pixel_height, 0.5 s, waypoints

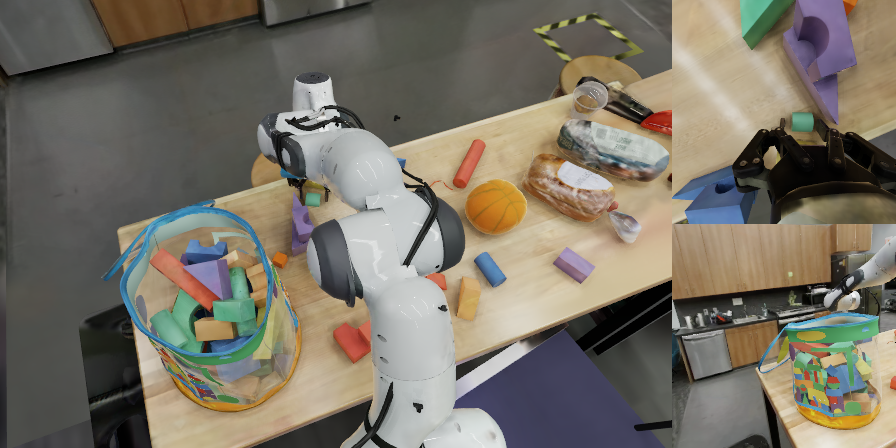R -56 1014 705, -2 98 -19, -99 1 13, 57. Camera 1031, 0 85 52, 100 0 0

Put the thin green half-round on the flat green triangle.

R314196013502500500501
